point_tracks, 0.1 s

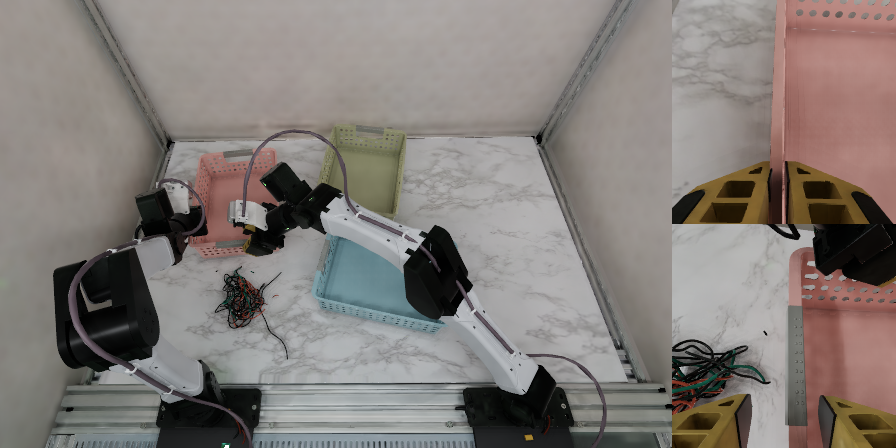R -201 35 845, -77 38 51, -12 -87 48, 36. L -350 -27 924, -4 -32 95, 99 -13 0, 5. Camera 834, -2 -54 -84
0: (284.1, 218.8, 0.784)
1: (247.0, 250.8, 0.832)
2: (247.0, 228.6, 0.859)
10: (177.0, 229.4, 0.811)
11: (199.8, 212.4, 0.924)
12: (189.6, 213.7, 0.924)

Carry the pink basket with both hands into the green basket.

0: (281.6, 222.6, 0.808)
1: (245.0, 252.7, 0.855)
2: (245.2, 231.0, 0.882)
10: (177.2, 229.6, 0.811)
11: (198.8, 212.7, 0.924)
12: (190.8, 213.7, 0.924)
